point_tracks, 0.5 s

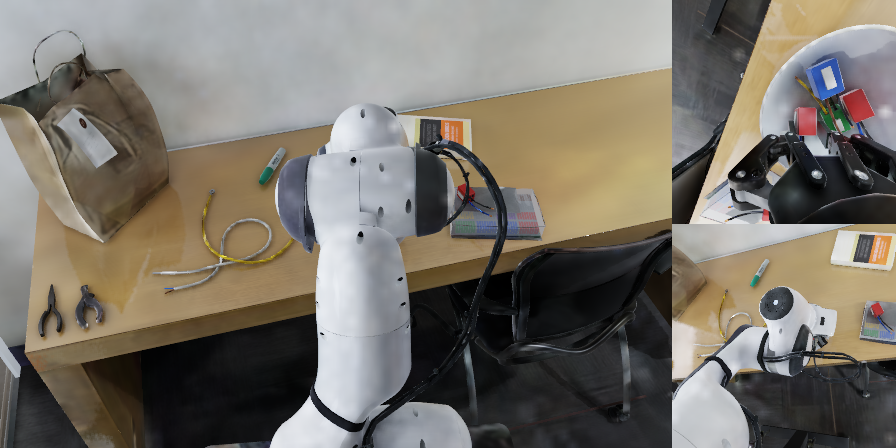R 123 4 1447, 14 59 79, -66 -54 52, 38. Camera 1101, -1 -68 -73
0: (386.2, 192.0, 1.352)
1: (399.8, 232.7, 1.432)
2: (381.6, 218.7, 1.463)

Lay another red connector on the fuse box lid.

0: (386.1, 191.3, 1.351)
1: (393.7, 227.4, 1.441)
2: (387.3, 222.6, 1.451)
